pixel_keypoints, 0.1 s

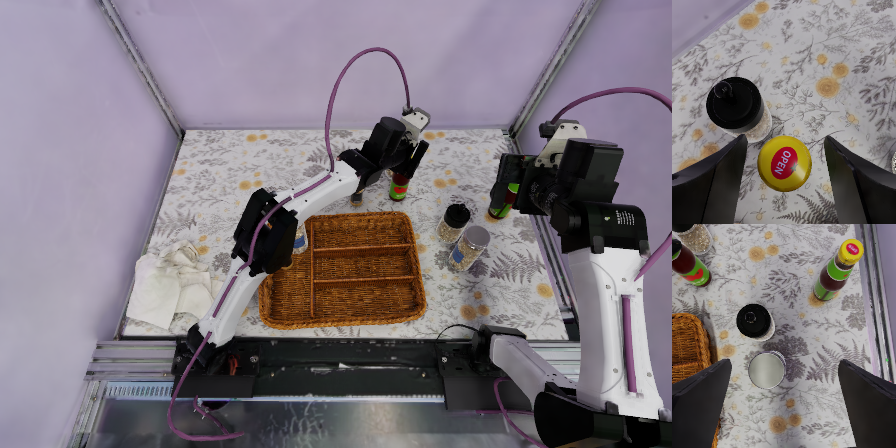R 360 -63 667, 10 -39 91, 99 8 -7, 85. L 191 -180 896, 64 -36 68, 72 60 -36, 60. Camera 855, -2 -50 -86

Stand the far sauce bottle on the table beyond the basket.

R709486500652450500710456500 L549415506585408505563387502
